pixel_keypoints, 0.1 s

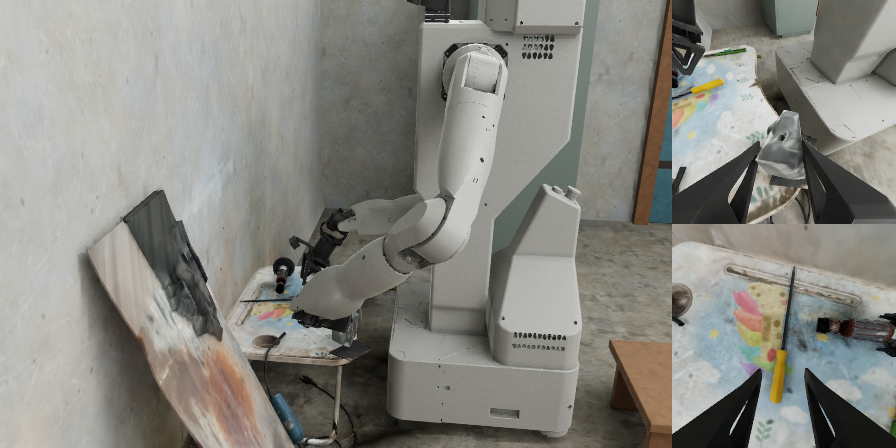R -95 169 2044, -52 83 20, -13 -31 94, 50. L 17 254 1767, 40 24 88, 88 17 -45, 50. Camera 935, 0 -94 -34

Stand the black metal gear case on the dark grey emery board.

R488535499469589502468577497 L490638497513648503503645492
